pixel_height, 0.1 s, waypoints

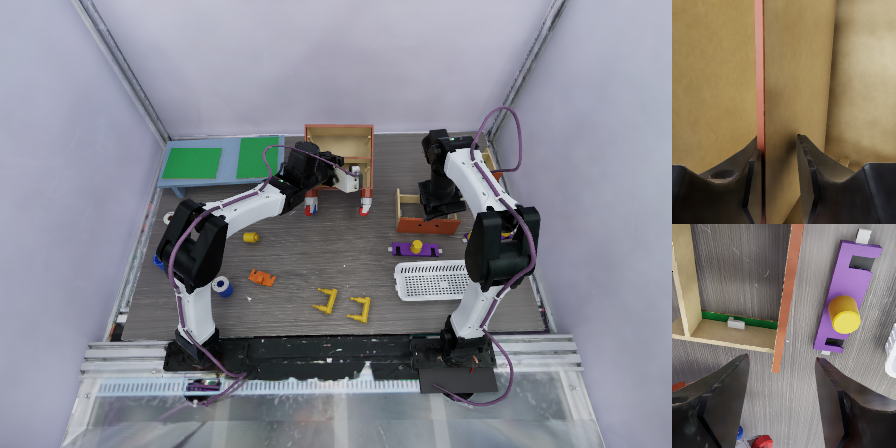R 236 799 513, 21 98 8, 8 6 -99, 45. L -27 752 654, 55 41 73, 1 87 -49, 22. Camera 929, -1 86 51, 100 1 0

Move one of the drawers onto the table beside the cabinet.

R430212123493511503501 L325142211535485496478
